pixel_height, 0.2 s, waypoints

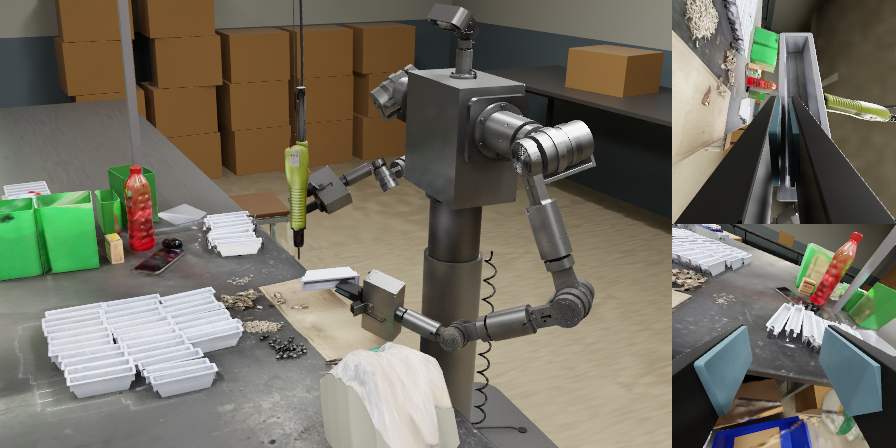R -117 737 2173, -87 37 -32, -44 -29 85, 52. L 17 746 1613, -82 -19 54, 1 -95 -31, 4. Camera 871, 0 34 94, 100 0 0

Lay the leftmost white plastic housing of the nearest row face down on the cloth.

R297206135500500500499 L345287125500501500496
